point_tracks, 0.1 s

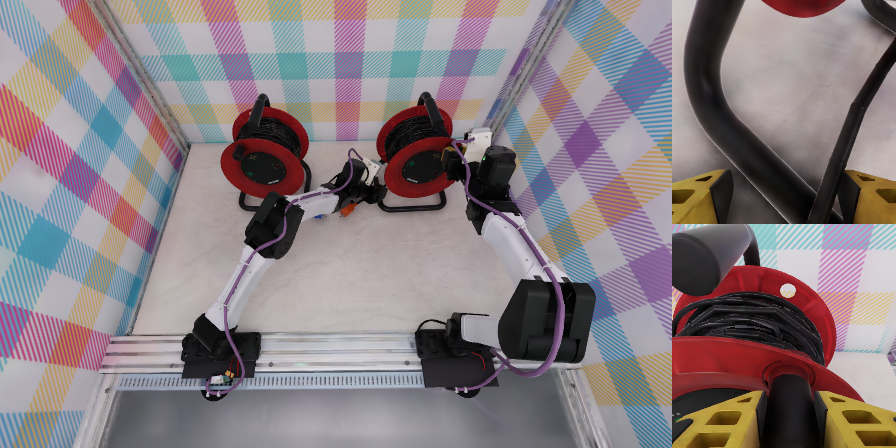R 311 -191 786, -9 -71 70, 100 -9 4, 27. L 140 -131 1044, 65 -19 73, 71 49 -50, 55. Camera 858, -1 -50 -86
0: (474.5, 178.5, 0.702)
1: (446.6, 151.6, 0.785)
2: (464.1, 150.1, 0.787)
10: (355.4, 190.2, 0.956)
11: (385.0, 191.0, 1.025)
12: (368.0, 181.7, 1.063)

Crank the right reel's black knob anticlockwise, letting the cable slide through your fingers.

0: (467.6, 178.8, 0.699)
1: (442.0, 153.4, 0.786)
2: (454.5, 152.3, 0.787)
10: (350.1, 184.7, 0.922)
11: (382.1, 185.4, 0.988)
12: (363.1, 175.2, 1.029)
